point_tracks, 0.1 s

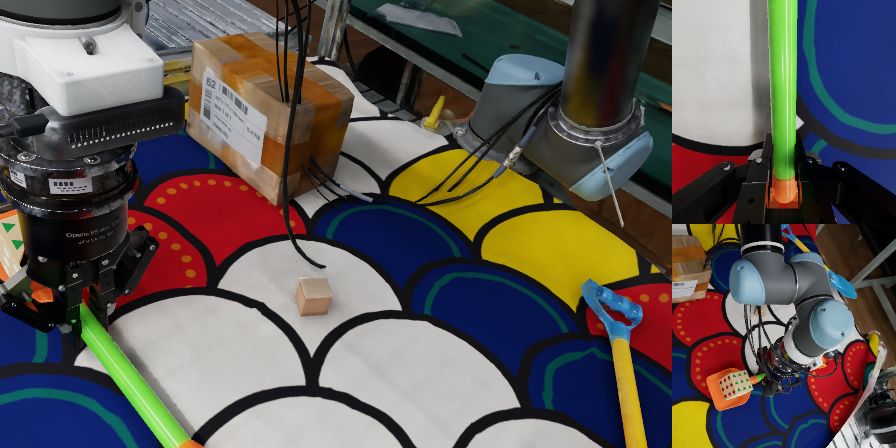R -226 92 508, -21 76 62, -68 34 -65, 20. Camera 455, 21 -76 -61
0: (76.1, 225.7, 0.434)
1: (106.6, 316.4, 0.521)
2: (64.1, 336.5, 0.495)

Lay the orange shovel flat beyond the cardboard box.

0: (76.5, 231.8, 0.438)
1: (119.2, 315.0, 0.533)
2: (50.5, 347.8, 0.491)
